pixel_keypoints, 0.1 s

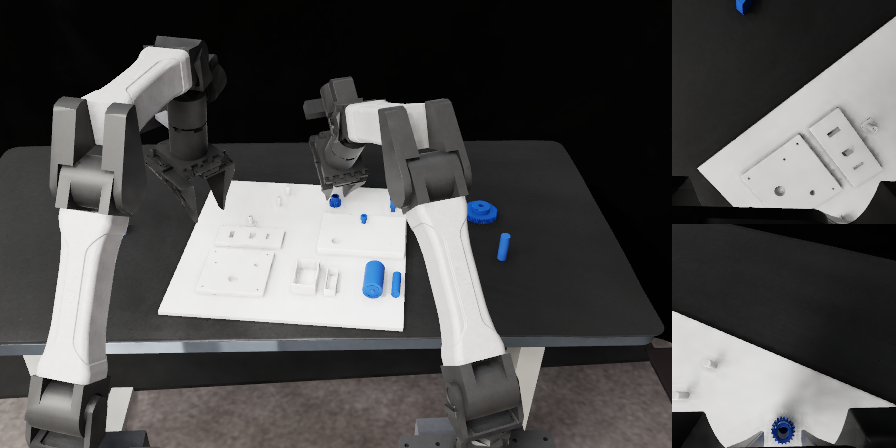R 1 -56 1326, -20 26 94, 95 -19 25, 32. L -204 -24 1134, -9 75 65, 71 -41 58, 50. Camera 776, 0 -81 -59

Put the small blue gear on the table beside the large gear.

R514425506489459506512454505 L371385500389466499356490501
